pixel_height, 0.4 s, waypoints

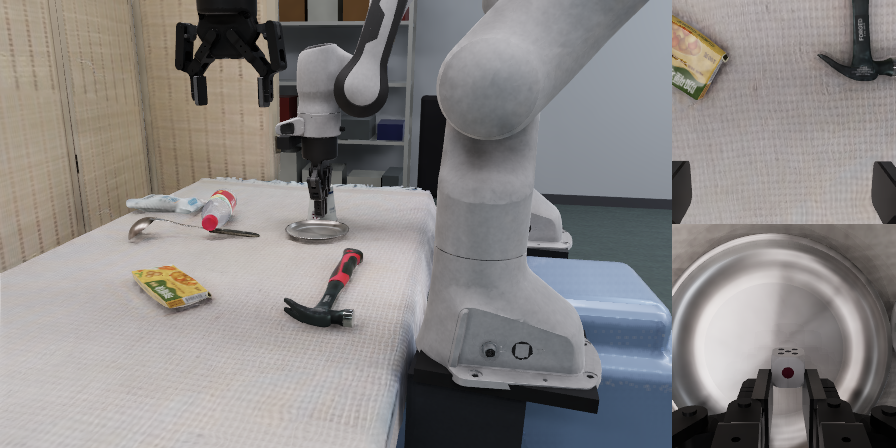R -32 312 1160, 1 100 1, 21 -2 98, 15. L -136 58 748, 0 100 0, 95 0 -30, 85. Camera 372, 0 29 96, 100 0 0

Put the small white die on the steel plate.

R319210055498498501485
